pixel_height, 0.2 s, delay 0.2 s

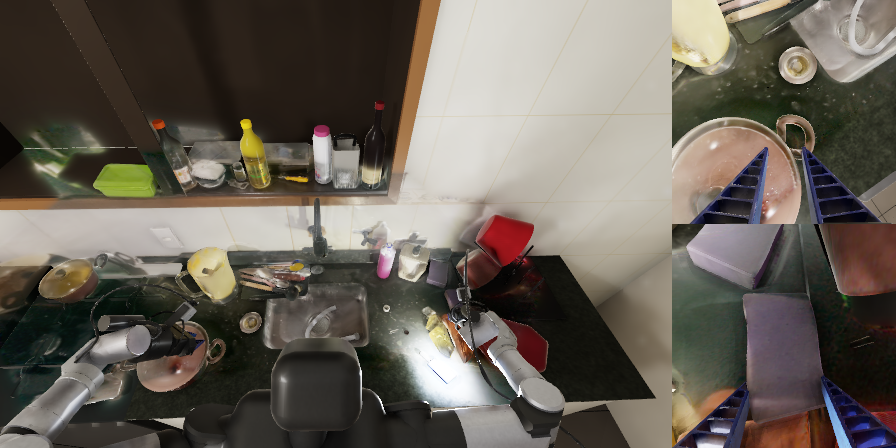R 500 1077 507, 19 74 64, 97 -24 0, 65. L -439 926 341, 25 87 43, 86 0 -52, 35. Camera 1107, 0 75 67, 100 0 0

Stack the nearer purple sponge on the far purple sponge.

R462309040500500501481 L198338182500500500501
